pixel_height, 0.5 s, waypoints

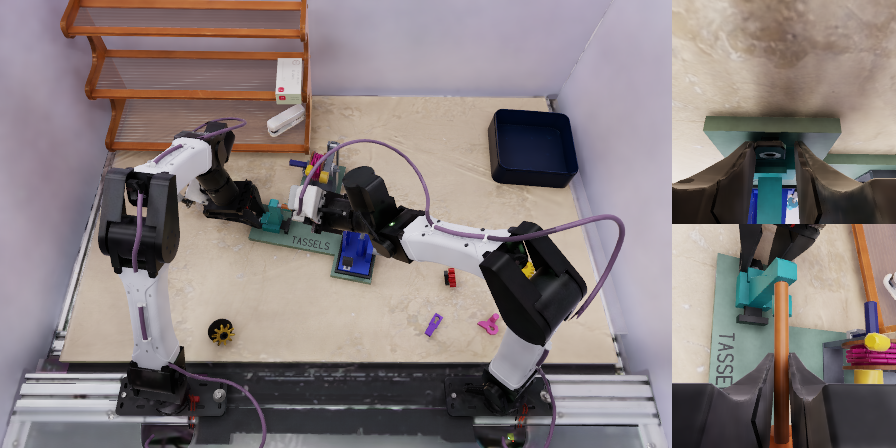R -45 840 493, -81 44 38, 17 -45 88, 10. L -168 943 533, 22 97 -5, 18 1 98, 29. Camera 966, 1 88 48, 100 -1 0

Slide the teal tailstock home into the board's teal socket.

R309211126500500500490 L259218029501501498499
